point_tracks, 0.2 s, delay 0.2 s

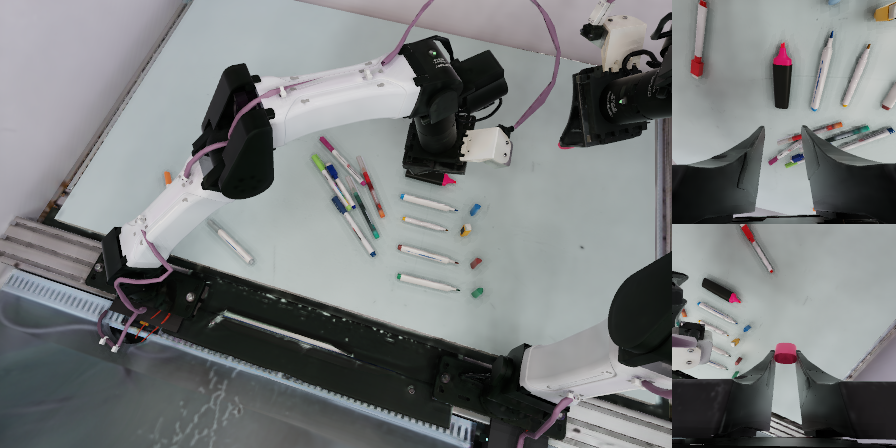R 363 -136 615, -12 -14 98, 97 -21 9, 26. L 156 -119 731, 32 28 91, -24 95 -21, 45. Camera 712, 0 -40 -92
0: (643.8, 126.6, 0.497)
1: (561.3, 137.5, 0.613)
2: (589.1, 131.7, 0.617)
10: (412.9, 124.7, 0.623)
11: (418.9, 174.6, 0.725)
12: (425.9, 141.8, 0.738)

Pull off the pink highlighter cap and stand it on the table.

0: (556.7, 153.6, 0.584)
1: (500.6, 160.3, 0.699)
2: (510.4, 156.3, 0.702)
10: (320.0, 103.9, 0.576)
11: (361.0, 145.7, 0.675)
12: (348.0, 112.0, 0.691)
